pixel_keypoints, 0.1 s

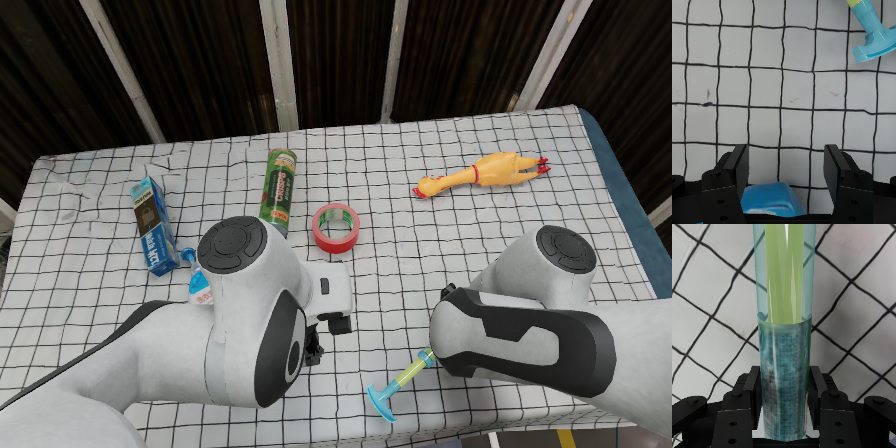R 213 189 773, -14 49 86, 62 72 -31, 26. L -34 173 694, 20 48 86, 9 86 -50, 46. Camera 851, 0 -50 -87

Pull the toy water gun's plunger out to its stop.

R649631513616657506622671515 L474633525495696521492637520
